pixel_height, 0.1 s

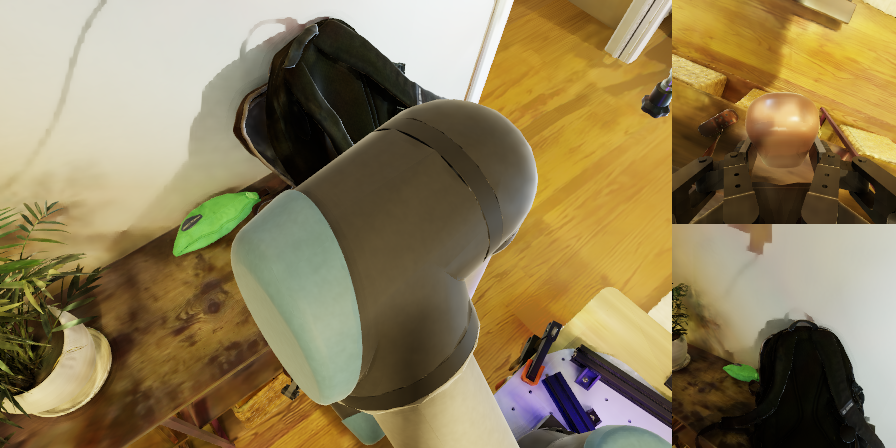R -54 902 198, -7 100 5, -51 1 -86, 46. Camera 1226, 0 87 49, 100 0 0

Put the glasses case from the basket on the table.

R309366348501502503460
